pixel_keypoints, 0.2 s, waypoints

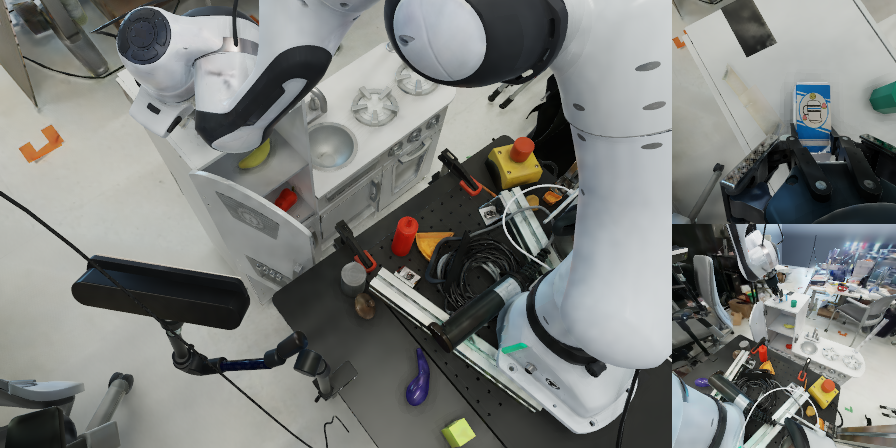R -242 -207 925, -5 3 100, 98 -17 6, 37. Camera 1212, -2 -44 -90

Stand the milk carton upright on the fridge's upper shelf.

R357306497366335499377333496
